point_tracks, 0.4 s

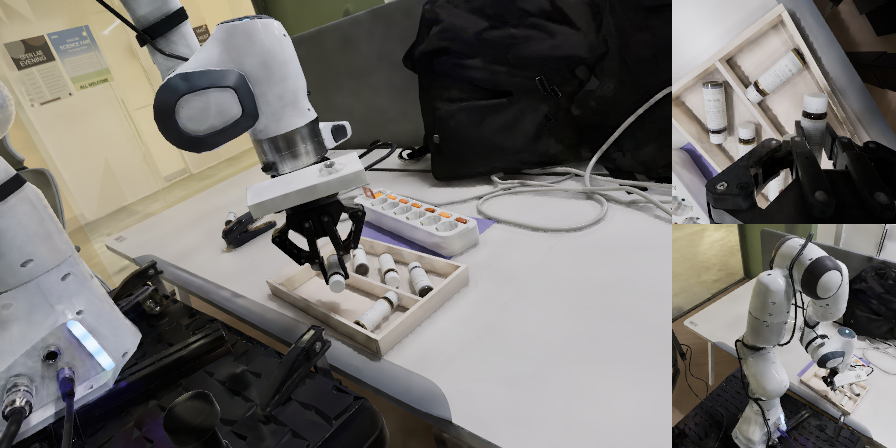R -1 69 638, 30 88 38, -95 30 5, 24. Camera 373, -29 -88 -38
0: (308.6, 196.8, 0.592)
1: (350.0, 267.7, 0.636)
2: (320.8, 276.7, 0.639)

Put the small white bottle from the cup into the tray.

0: (323.7, 227.2, 0.614)
1: (354.2, 296.2, 0.660)
2: (341.2, 300.0, 0.661)
